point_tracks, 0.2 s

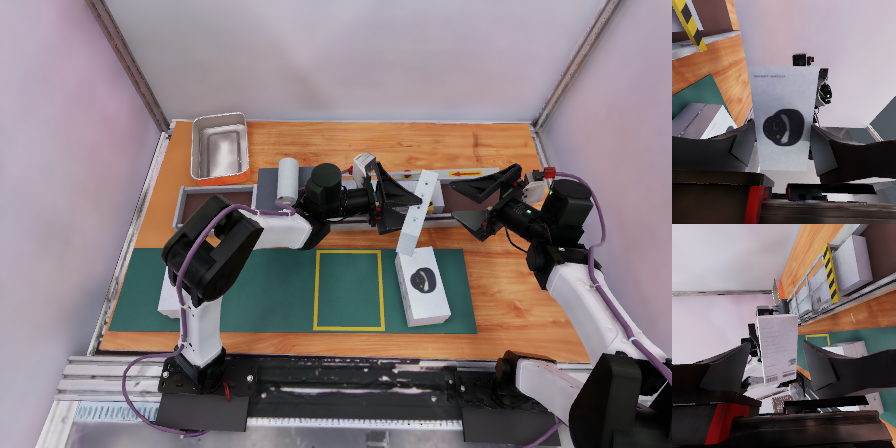R 246 -50 760, -58 -53 62, 27 59 76, 85. L 156 -28 772, 99 -12 7, 0 -53 -85, 79. Camera 855, -2 -51 -86
0: (509.9, 231.5, 0.685)
1: (457.7, 181.4, 0.720)
2: (459.0, 215.2, 0.799)
10: (354.4, 216.9, 0.763)
11: (416.8, 195.8, 0.730)
12: (408.4, 223.1, 0.814)

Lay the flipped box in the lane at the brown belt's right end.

0: (496.8, 221.3, 0.688)
1: (444.4, 172.5, 0.720)
2: (446.6, 206.9, 0.801)
10: (354.4, 216.9, 0.763)
11: (416.3, 197.7, 0.735)
12: (408.9, 221.6, 0.809)
